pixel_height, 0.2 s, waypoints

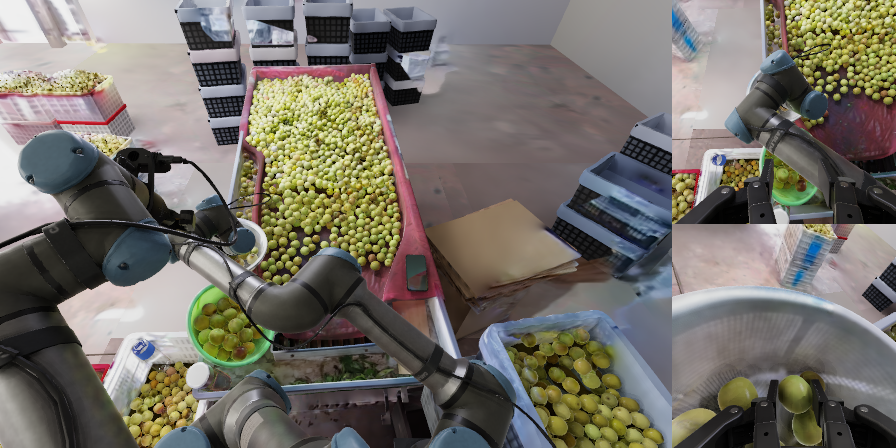R -394 944 766, -48 70 54, 44 -34 83, 33. L -317 506 453, 1 88 48, 100 -1 0, 45. Camera 1083, 2 73 68, 100 -2 0

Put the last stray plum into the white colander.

R223245139500500500501 L176229576500500500500
